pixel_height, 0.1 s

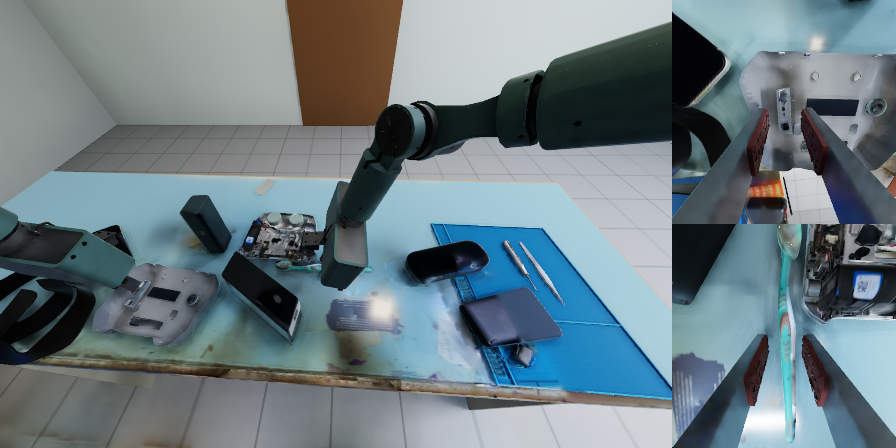R -27 379 223, -31 95 1, 4 0 100, 25. L -355 339 169, 2 99 13, 99 0 -15, 24. Base. Camera 403, -1 76 65, 100 2 0

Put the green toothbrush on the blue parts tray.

R326267018500500500475 L109274091501500500499
